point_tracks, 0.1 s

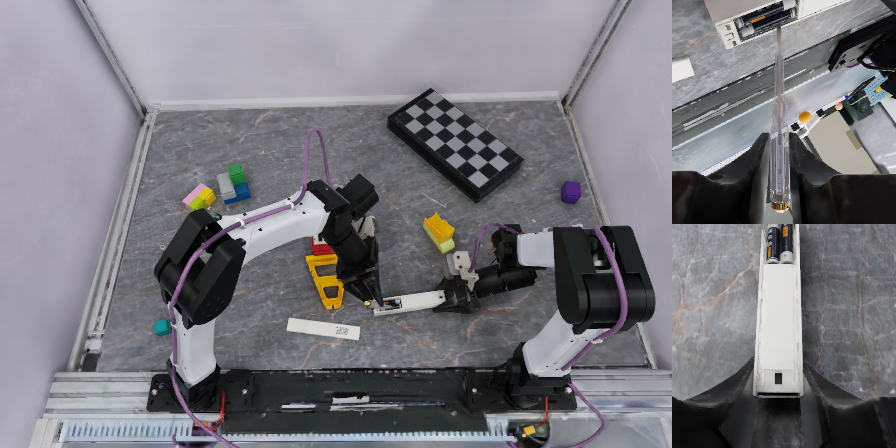R 209 161 980, -89 30 34, -11 -86 49, 29. L 75 142 893, 51 71 48, 85 -34 -40, 13. Camera 955, -3 -49 -87
0: (493.4, 286.0, 0.939)
1: (438.3, 312.0, 0.967)
2: (433.3, 289.9, 0.992)
10: (343.8, 255.7, 0.836)
11: (383.2, 296.2, 0.887)
12: (367.8, 301.0, 0.900)

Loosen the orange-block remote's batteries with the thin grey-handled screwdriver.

0: (493.5, 286.8, 0.939)
1: (438.0, 309.4, 0.974)
2: (434.9, 296.1, 0.989)
10: (340.2, 254.2, 0.832)
11: (376.6, 294.6, 0.889)
12: (367.3, 297.5, 0.897)
